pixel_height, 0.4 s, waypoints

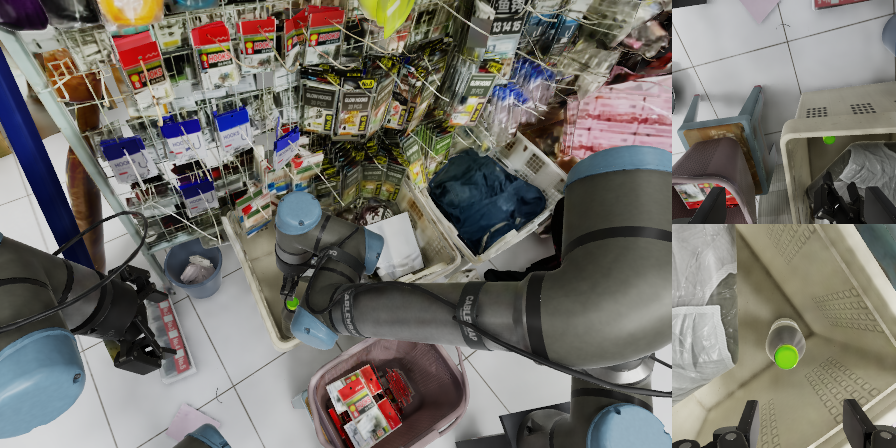R -21 855 369, -1 100 -1, -16 -1 -99, 58. L -206 624 188, 32 94 12, -34 0 94, 88. Camera 1239, 8 84 53, 100 -9 0

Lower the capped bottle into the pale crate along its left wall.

R294280456500500500501 L168326615
